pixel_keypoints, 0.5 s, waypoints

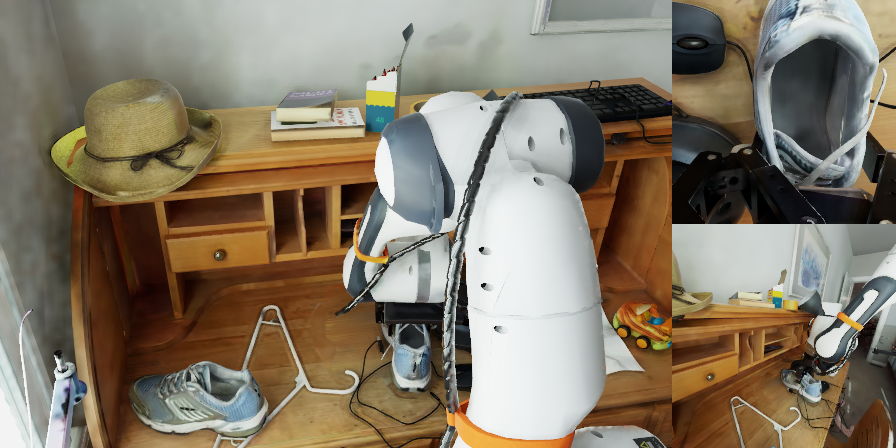R 144 215 1208, 0 74 68, -100 -2 3, 70. Camera 908, 0 -84 -54

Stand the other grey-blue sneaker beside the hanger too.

R548565451556629457531631451
